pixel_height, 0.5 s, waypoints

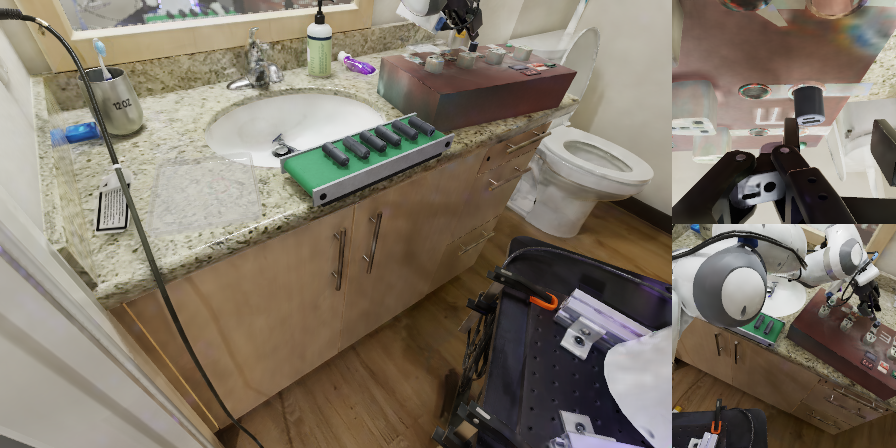R 341 218 926, 63 69 37, -46 -6 89, 47. Camera 354, 3 70 71, 100 -4 0

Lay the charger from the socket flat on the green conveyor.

R472044110493495499499
